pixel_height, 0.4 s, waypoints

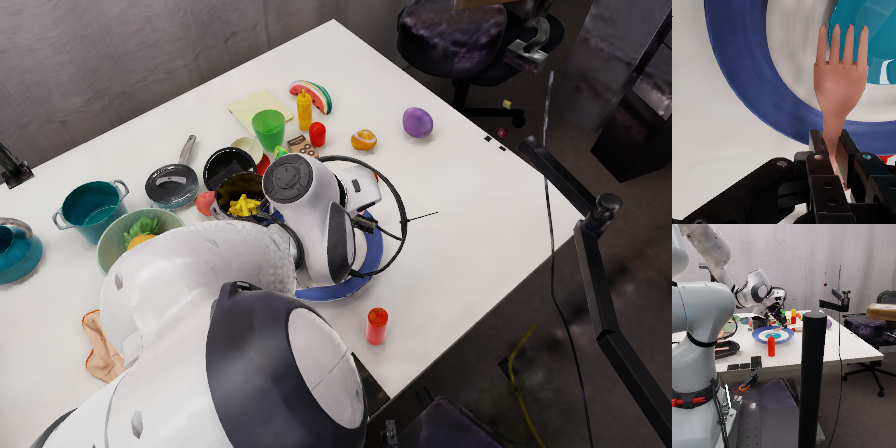R 26 773 516, 27 88 39, -87 5 49, 12. Camera 857, -1 83 55, 100 1 0

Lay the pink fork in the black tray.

R294280088506496501488
